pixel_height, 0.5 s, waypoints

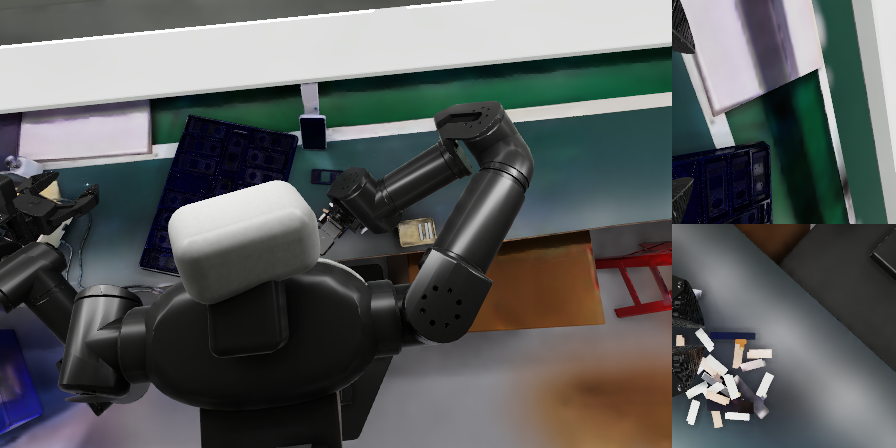R 32 1159 234, 0 100 1, -77 -1 64, 13. L -582 948 300, 23 60 77, 96 -1 -28, 92. Camera 1197, 0 98 20, 100 0 0

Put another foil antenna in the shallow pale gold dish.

R345229018500500500499
